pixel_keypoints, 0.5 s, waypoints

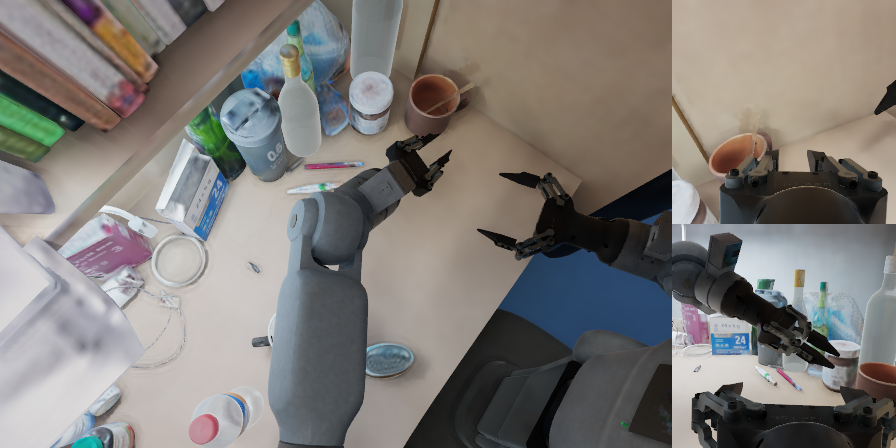R 245 -37 693, -88 -33 35, 44 -86 27, 103. L 180 -134 731, 65 -48 60, 58 81 2, 31. Camera 800, -1 -29 -96

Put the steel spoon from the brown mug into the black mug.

L617376586636324580622297557
